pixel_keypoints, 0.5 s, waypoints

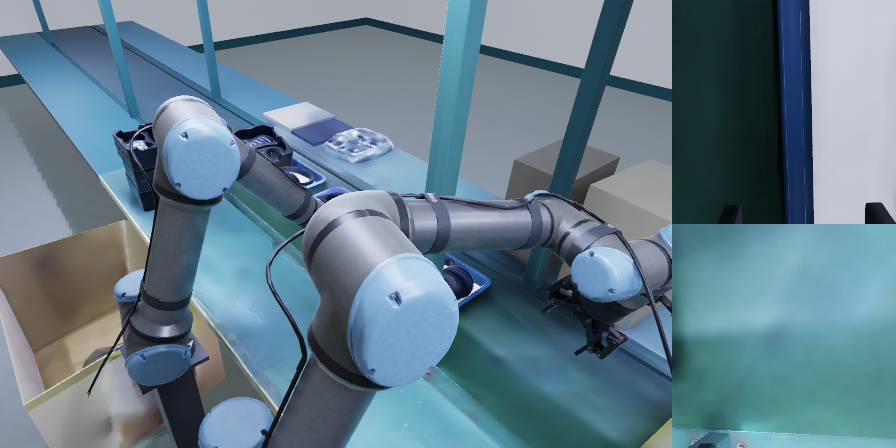R 437 208 907, -19 58 79, 47 76 -45, 87. L 174 178 1217, 30 64 71, 73 -63 26, 61. Camera 905, 0 -83 -56

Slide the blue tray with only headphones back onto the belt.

R763619500704624502744699499 L556554485579574490550616484
